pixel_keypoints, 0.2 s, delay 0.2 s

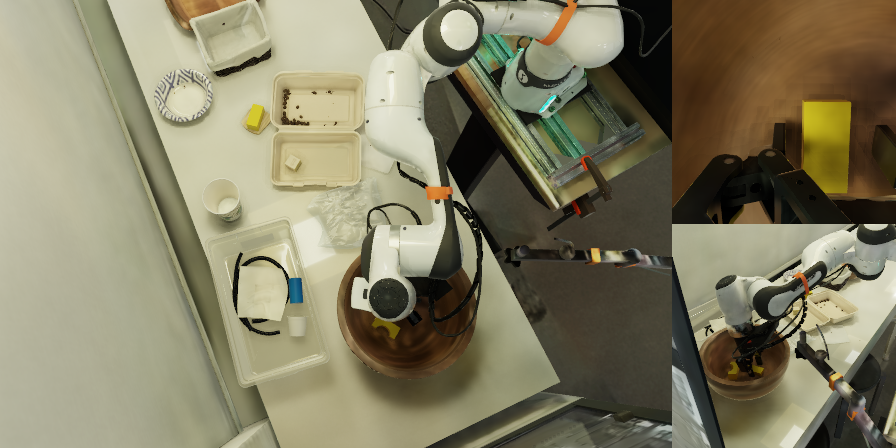R 150 171 1253, 17 13 98, 60 77 -20, 60. Camera 1296, 0 -25 -97

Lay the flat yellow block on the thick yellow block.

R560611500551589500574632500
